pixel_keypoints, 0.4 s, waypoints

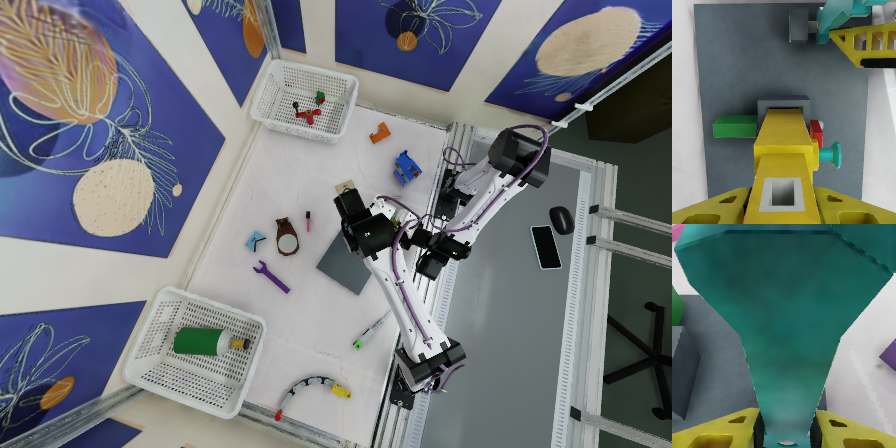R 173 2 793, -73 -35 59, 55 -81 19, 17. L 85 29 684, 15 1 99, 84 53 -14, 22. Camera 847, -1 -23 -97

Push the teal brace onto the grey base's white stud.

R584519503548502504551495500 L528518500533518502527512497
